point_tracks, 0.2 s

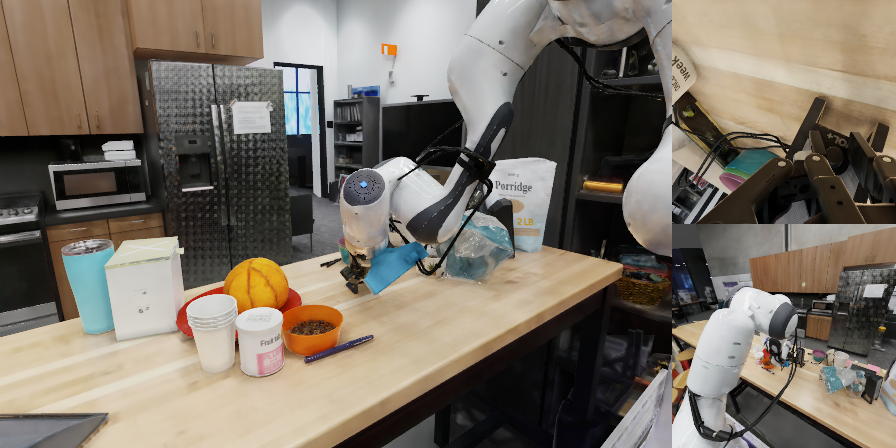R 77 121 911, 10 54 84, -81 53 -25, 25. Camera 398, -3 -97 -25
0: (367.2, 250.9, 0.811)
1: (376.1, 269.8, 0.917)
2: (361.1, 280.6, 0.905)

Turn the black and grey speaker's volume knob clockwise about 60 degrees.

0: (369.5, 249.4, 0.811)
1: (372.1, 273.1, 0.913)
2: (365.3, 277.4, 0.907)
